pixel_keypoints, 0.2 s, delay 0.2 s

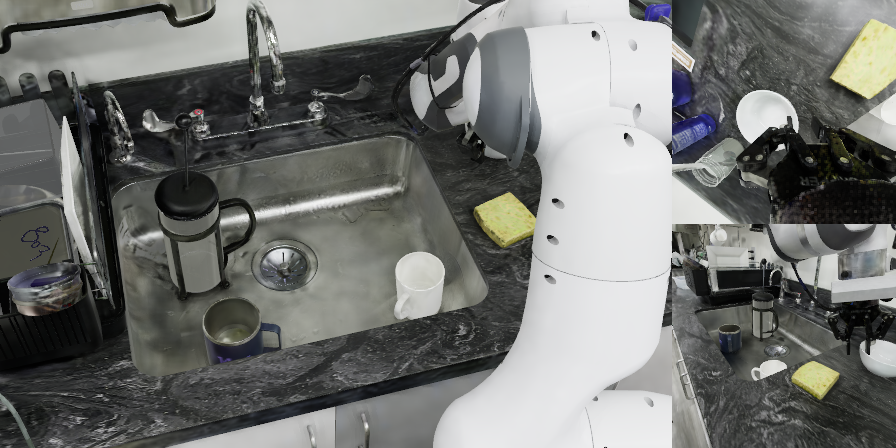R 244 -126 1395, 13 53 84, -55 74 -38, 40. Camera 1001, 1 -67 -75

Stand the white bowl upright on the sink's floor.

R648315506649376501643389512
